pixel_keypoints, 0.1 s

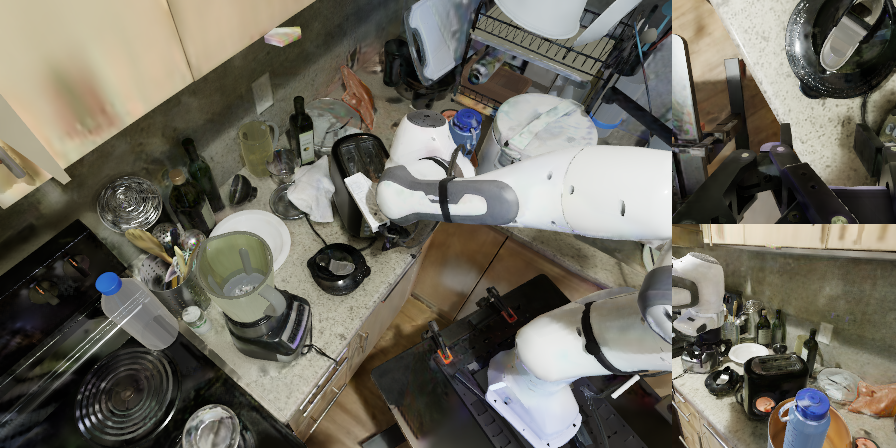R 106 34 986, -15 64 75, -39 -74 55, 50. Camera 1032, 0 -55 -84

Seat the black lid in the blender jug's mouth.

R547480513533542518529508515
